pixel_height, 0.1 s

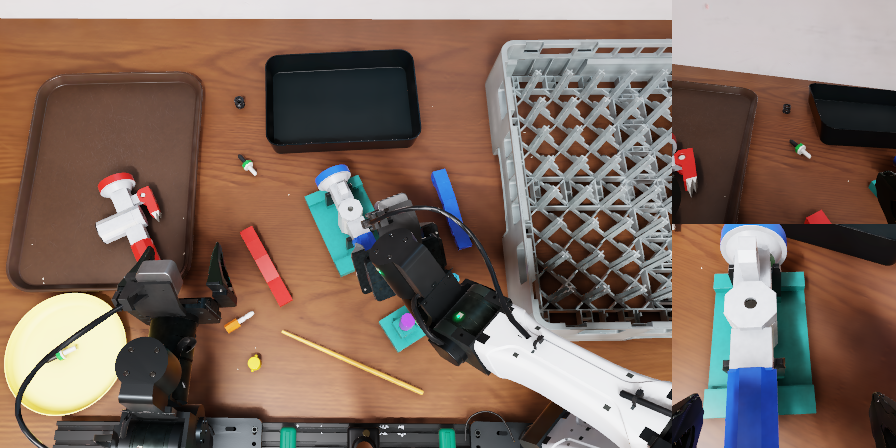R 68 784 253, -25 69 67, 93 -2 37, 78. L -208 727 217, 1 12 99, 99 -13 1, 91. Camera 898, 0 94 34, 100 0 0

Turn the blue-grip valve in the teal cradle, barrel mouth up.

R368235118497496502500
